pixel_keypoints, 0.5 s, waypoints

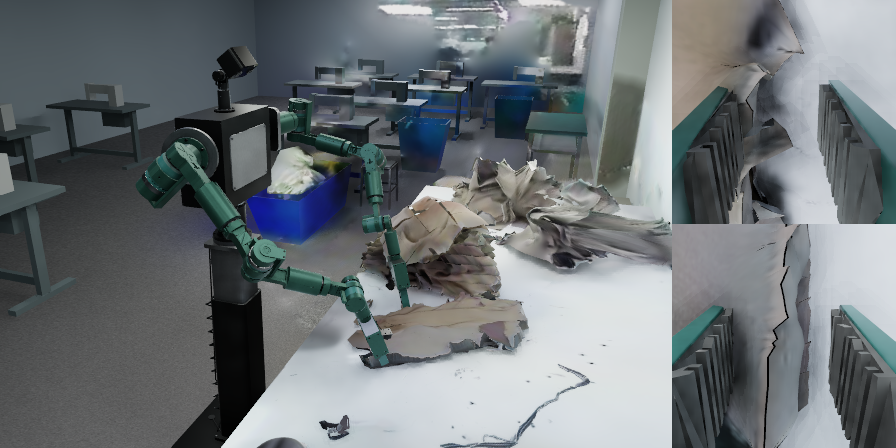R 136 395 1762, 32 78 54, 26 48 -84, 32. L 245 280 2087, 22 96 16, -5 -15 99, 28. Camera 1015, 0 -94 -34

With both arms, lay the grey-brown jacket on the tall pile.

R535657501544691499548706504 L562572500568618498570622503
